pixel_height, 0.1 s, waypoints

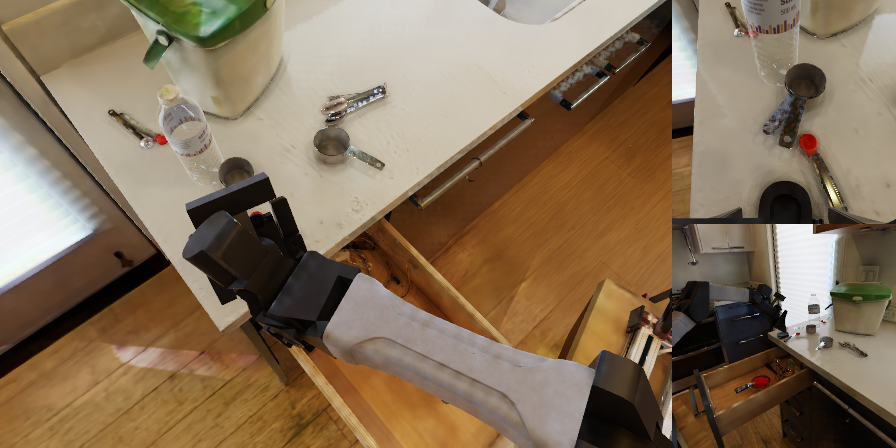R -105 569 230, -34 65 68, 89 -1 46, 74. Camera 615, 1 89 45, 100 -1 0

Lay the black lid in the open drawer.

R256260046500499500500
